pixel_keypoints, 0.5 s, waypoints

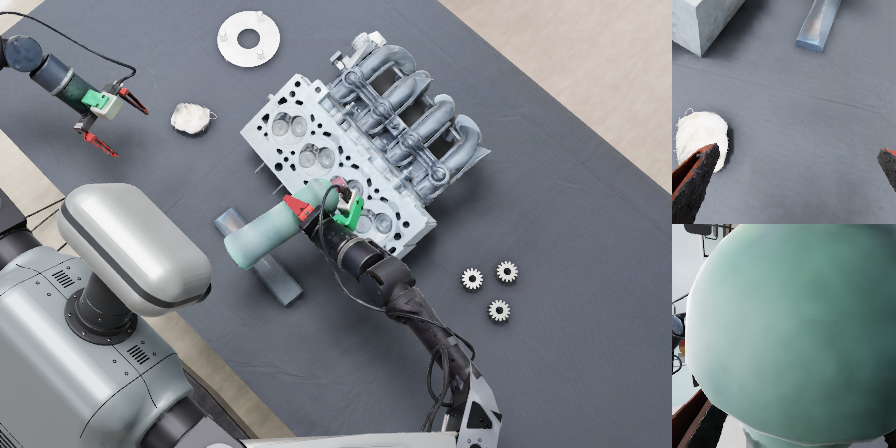R -67 -17 1258, -62 -48 62, 40 48 78, 70. L -404 -179 1387, 64 54 54, -50 83 -23, 94. Camera 1424, 1 -26 -96

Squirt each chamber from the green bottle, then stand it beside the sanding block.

R529573489479510500489531476 L242303500276400500311325500
